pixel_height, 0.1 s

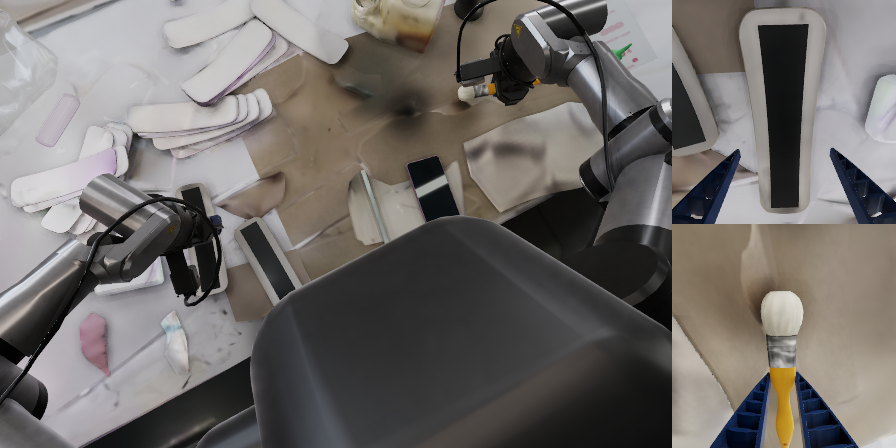R 352 862 450, 4 99 13, -16 -12 98, 23. L -287 854 117, 0 100 0, -97 0 -26, 87. Camera 905, 0 99 17, 100 0 0

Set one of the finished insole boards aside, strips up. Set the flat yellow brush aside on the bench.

R492090024501499500477 L197239051500500500501
